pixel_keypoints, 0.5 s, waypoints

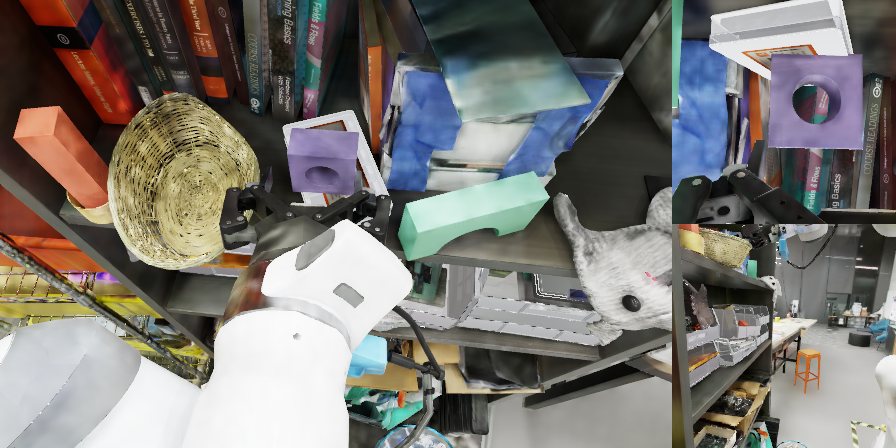R -23 -49 448, 5 -62 78, -100 -5 2, 88. Camera 858, 0 -46 -89

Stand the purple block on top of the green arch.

R475505574533406560439400560
